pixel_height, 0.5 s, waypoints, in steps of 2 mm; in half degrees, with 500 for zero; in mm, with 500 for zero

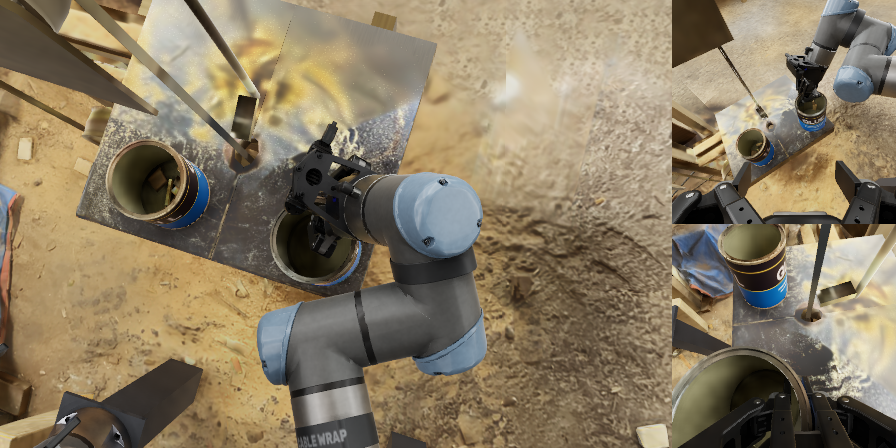R -101 850 23, -47 88 6, 40 16 90, 16. L -313 539 -145, 35 82 46, 67 12 -74, 87. Camera 1620, -9 100 0, 100 9 0

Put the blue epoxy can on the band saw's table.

R319205380502500499484 L041384540
